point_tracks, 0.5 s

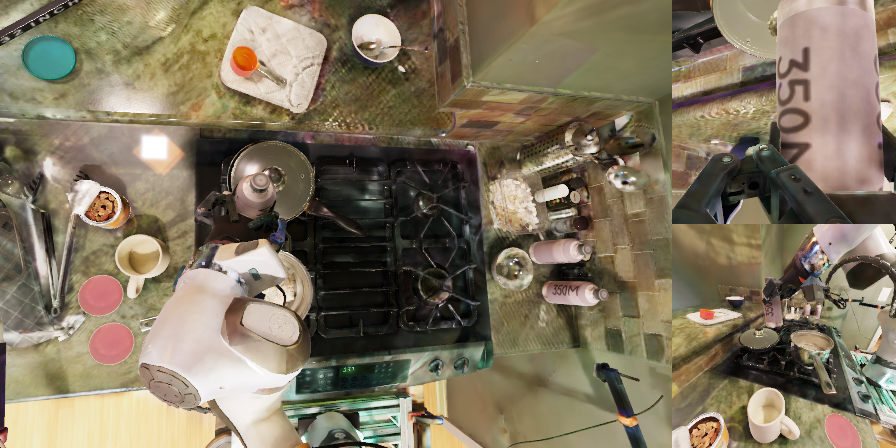R -144 -45 635, 7 -59 80, -90 -38 -20, 65. Camera 929, 23 -13 -96
0: (234.2, 241.8, 0.539)
1: (277.0, 208.1, 0.644)
2: (231.4, 189.2, 0.627)

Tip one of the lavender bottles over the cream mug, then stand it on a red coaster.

0: (164.9, 280.2, 0.495)
1: (196.1, 229.0, 0.595)
2: (166.3, 225.7, 0.583)
